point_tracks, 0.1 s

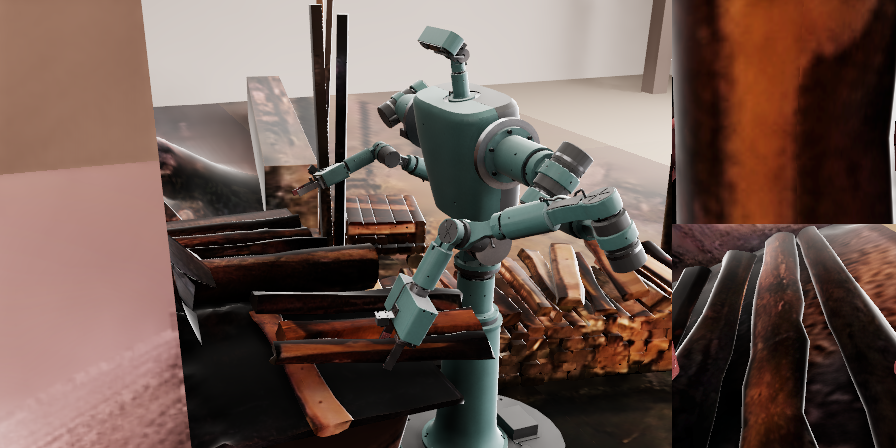R -109 -95 2293, -87 46 -17, -22 -5 97, 86. L 97 256 1532, -43 87 26, -16 -35 92, 67. Camera 823, 0 -94 -34
0: (334.5, 173.6, 2.314)
1: (302.4, 191.9, 2.241)
2: (296.2, 191.7, 2.344)
10: (412.8, 302.4, 1.501)
11: (380.6, 342.5, 1.572)
12: (390.1, 364.7, 1.492)

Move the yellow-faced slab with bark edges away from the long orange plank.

0: (334.4, 173.6, 2.314)
1: (302.3, 191.9, 2.241)
2: (296.2, 191.8, 2.344)
10: (429.3, 294.3, 1.537)
11: (398.8, 340.4, 1.582)
12: (407.0, 351.3, 1.541)
